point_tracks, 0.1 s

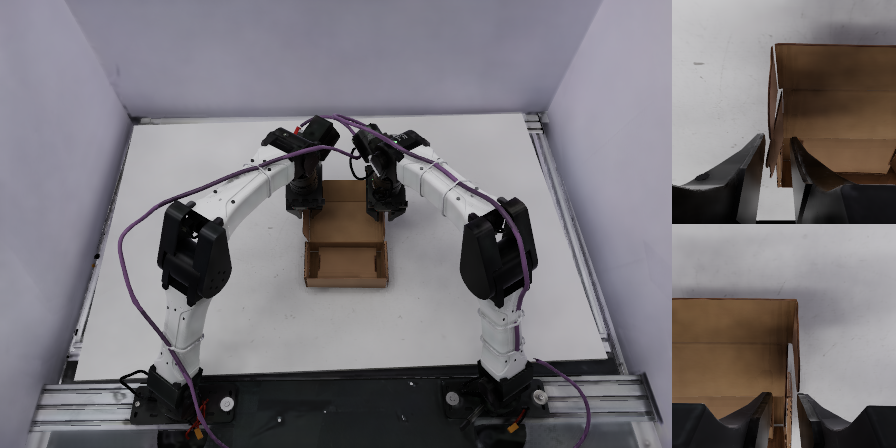R 105 -23 1018, 4 24 97, 100 0 -4, 20. L -66 -28 1022, 0 24 97, 100 -1 0, 19. Camera 969, -1 -52 -85
0: (387.5, 197.3, 0.902)
1: (374.7, 213.6, 1.019)
2: (392.8, 213.5, 1.018)
10: (302.3, 195.0, 0.906)
11: (315.1, 211.2, 1.022)
12: (297.3, 211.4, 1.022)

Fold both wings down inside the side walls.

0: (387.8, 197.8, 0.901)
1: (375.6, 214.5, 1.018)
2: (392.9, 214.4, 1.016)
10: (302.5, 195.9, 0.905)
11: (314.6, 212.6, 1.021)
12: (297.7, 212.7, 1.021)
